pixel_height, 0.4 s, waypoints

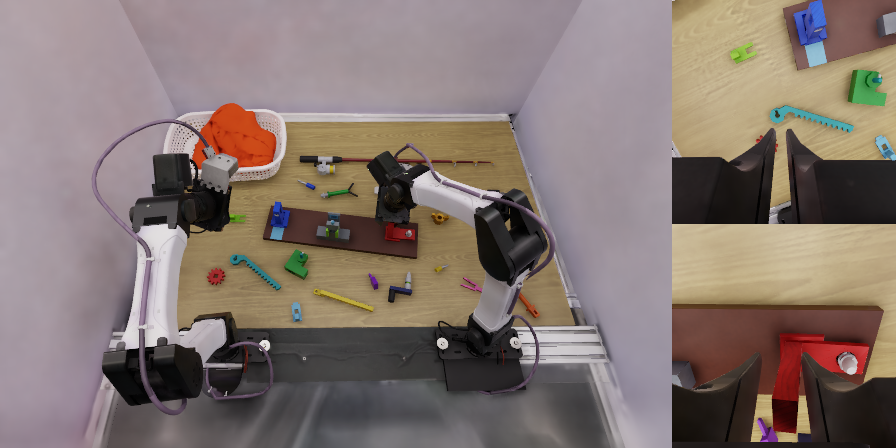R 149 884 507, 2 94 35, 99 3 -13, 34. L -250 727 429, 25 77 59, 92 0 -38, 10. Camera 938, 0 87 49, 100 -1 0

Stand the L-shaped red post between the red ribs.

R395210121496499497499 L225216211500500500501
